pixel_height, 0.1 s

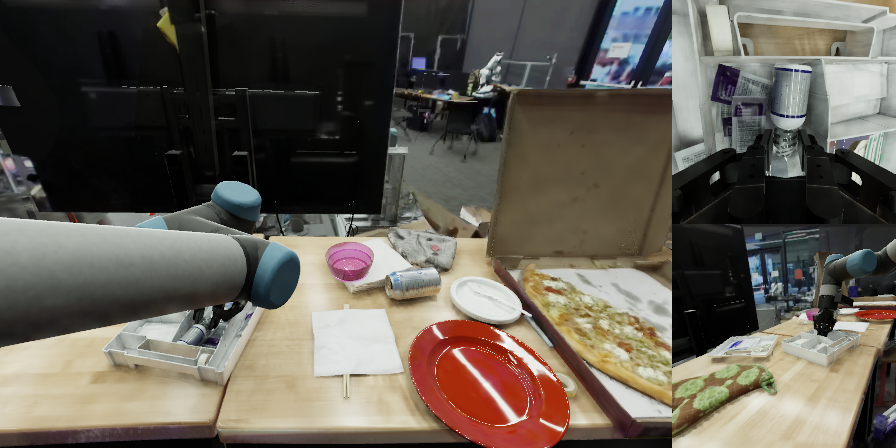R -246 481 490, -34 94 5, -92 -34 17, 23. Camera 518, 1 47 88, 100 -3 0

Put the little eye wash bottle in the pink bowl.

R207304070499499494477
